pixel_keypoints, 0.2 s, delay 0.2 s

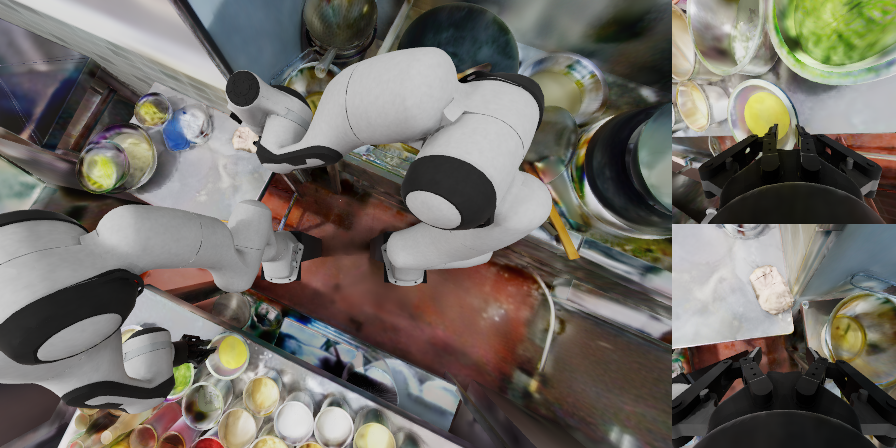R -219 -308 735, -11 -13 99, 56 -83 -5, 70. L -475 460 786, 36 32 88, -75 -47 47, 28. Camera 864, -7 -12 -99

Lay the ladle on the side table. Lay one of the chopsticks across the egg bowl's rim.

R453354481451385485464356484 L339692490370673494376691487
